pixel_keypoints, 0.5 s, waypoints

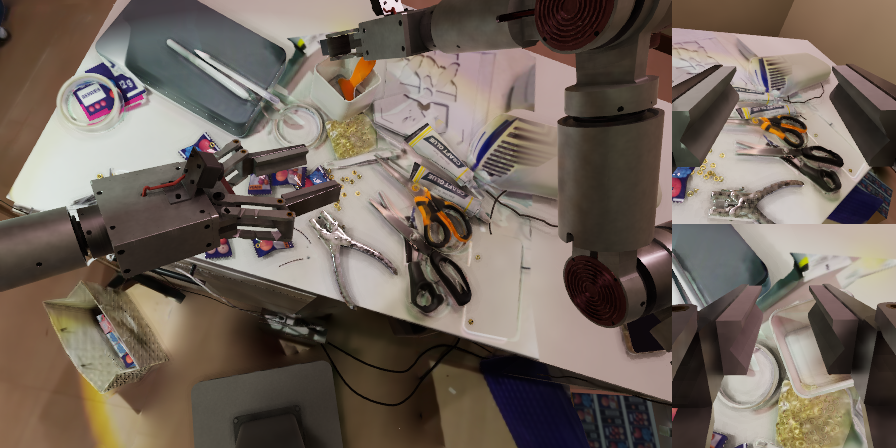R 7 -254 577, -47 -29 83, 86 -35 36, 27. L -23 -53 432, 83 -29 48, 54 65 -53, 53. Camera 640, 16 -26 -95

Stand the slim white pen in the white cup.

R498301640436316593456283588 L367469500498458497461394503
